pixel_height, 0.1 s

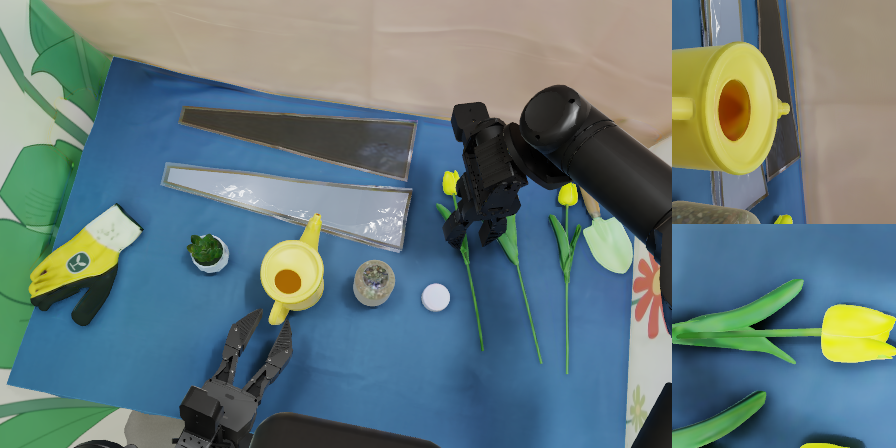R 224 950 245, 3 98 -19, 99 0 14, 37. L -100 910 99, 36 38 85, 92 0 -39, 39. Camera 1011, 0 96 27, 100 0 0

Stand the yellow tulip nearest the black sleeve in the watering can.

R467241042499500500498 L264334117499500500511
